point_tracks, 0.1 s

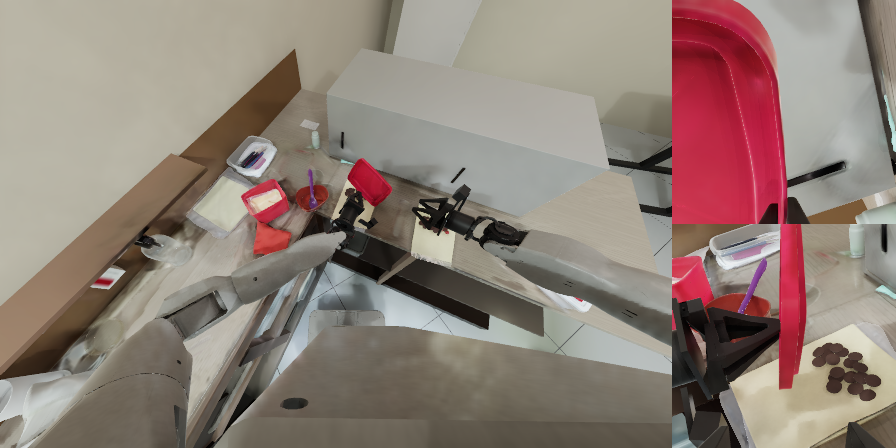R 262 -56 590, -74 -45 49, 67 -55 50, 45. L 88 -114 725, 40 -78 49, -33 38 86, 4. Base. Camera 741, -1 -43 -90
0: (460.5, 223.4, 0.531)
1: (414.9, 211.5, 0.574)
2: (424.0, 201.2, 0.606)
10: (347.6, 218.0, 0.666)
11: (357.6, 196.0, 0.735)
12: (360.3, 192.8, 0.715)
base: (0.000, 0.000, 0.000)

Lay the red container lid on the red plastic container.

0: (450.7, 220.9, 0.550)
1: (407.2, 209.6, 0.592)
2: (416.6, 199.5, 0.625)
10: (347.6, 218.1, 0.666)
11: (357.8, 195.7, 0.734)
12: (360.0, 193.1, 0.717)
